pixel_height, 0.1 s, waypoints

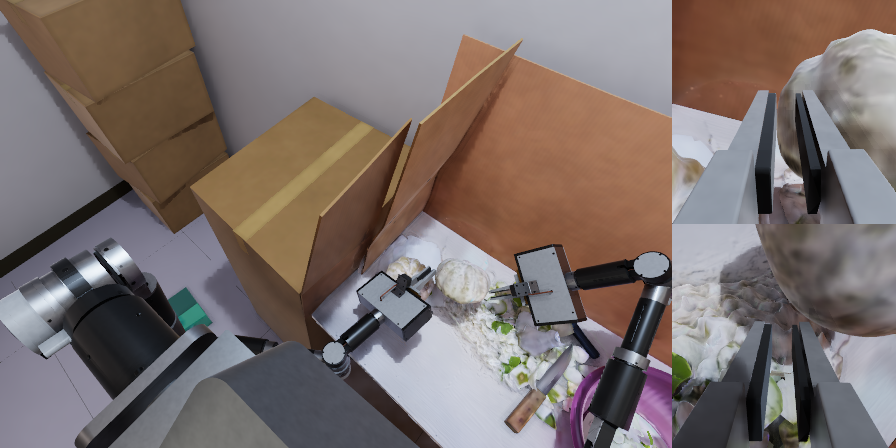R 372 763 322, -55 81 17, -14 -30 95, 8. L 221 751 372, 77 -2 64, 59 -36 -72, 7. Camera 882, 0 83 56, 100 0 0

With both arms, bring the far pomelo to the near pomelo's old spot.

R493300109494497496501 L426286122500502500501
